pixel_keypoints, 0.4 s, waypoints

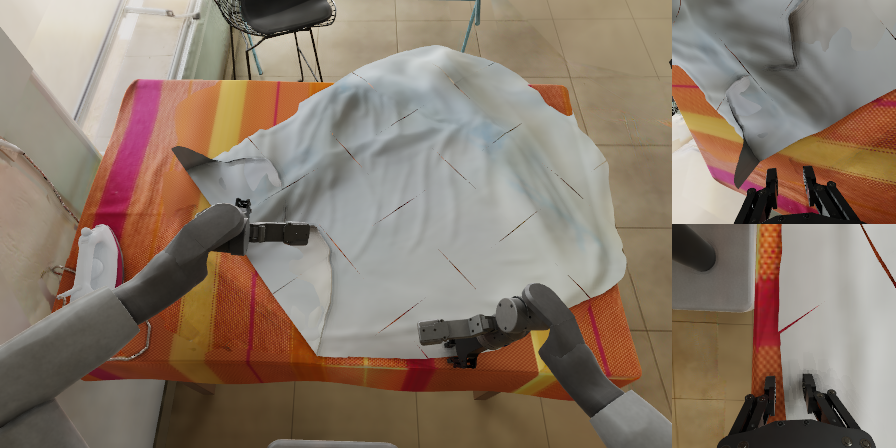R 246 275 979, -28 47 83, -7 -88 48, 26. L -185 -11 946, -4 -10 99, -12 99 9, 25. Camera 1013, -3 -47 -88

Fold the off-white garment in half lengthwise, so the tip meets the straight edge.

R645669502615702506613681497 L401501500410506500412478500
